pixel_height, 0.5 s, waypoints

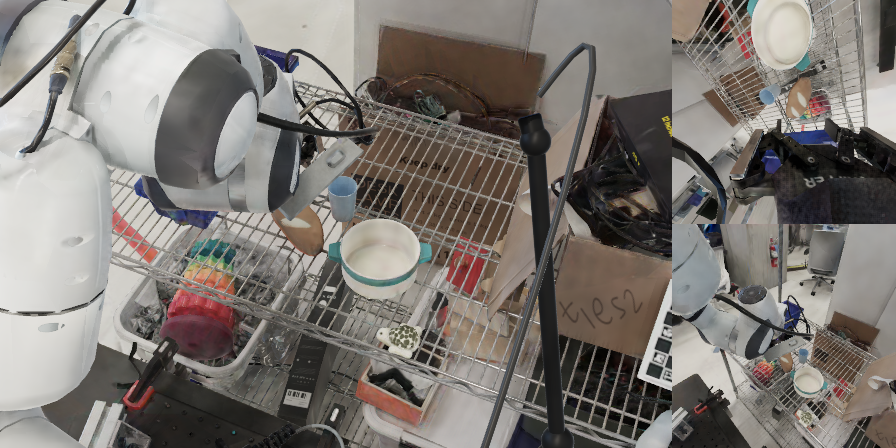R -80 922 951, 7 90 42, -71 34 -62, 77. Camera 1079, 0 73 69, 100 1 0

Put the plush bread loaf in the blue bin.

R305226084508526514499
